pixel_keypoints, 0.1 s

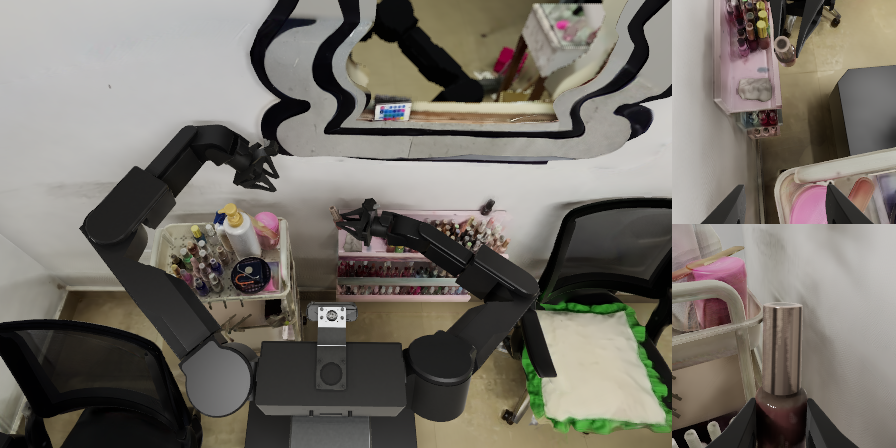R 16 -9 1150, -94 -16 29, 30 -79 54, 24. L -158 -105 1038, 63 46 62, -10 85 -53, 39. Camera 1218, 1 -53 -85

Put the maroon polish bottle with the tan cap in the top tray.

R540502504496493483499483474 L422403502455462496460430501
